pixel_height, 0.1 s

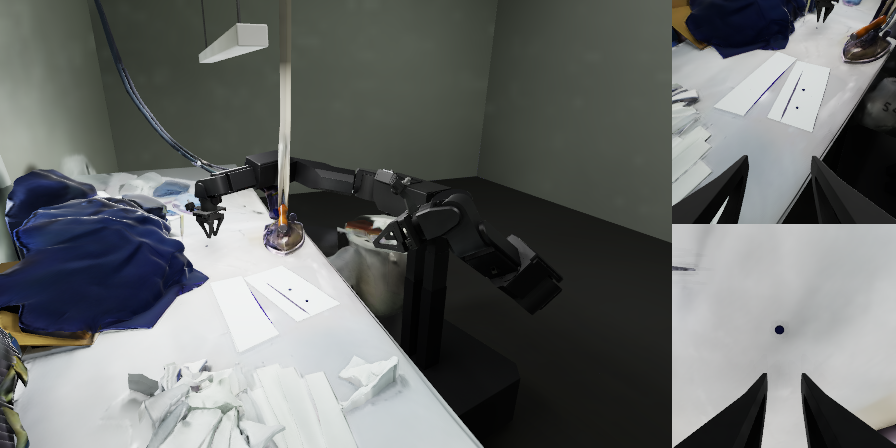R -439 534 1358, 0 100 -3, 45 3 89, 26. L 102 334 820, -74 51 44, 52 0 86, 50. Base. Camera 585, 0 34 94, 100 0 0

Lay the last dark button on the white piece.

R210234051500500500502 L384239251500500500501
